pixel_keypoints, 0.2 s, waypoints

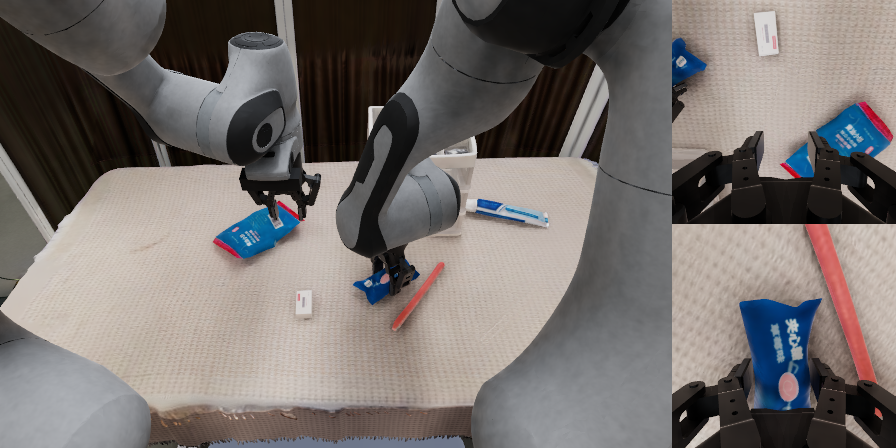R 100 110 856, 4 75 66, 50 55 -66, 48. L -90 -24 803, 4 65 76, -100 -1 6, 40. Camera 675, -3 -75 -66

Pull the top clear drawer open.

R554497473547560461555573491 L444408500438481500466481500
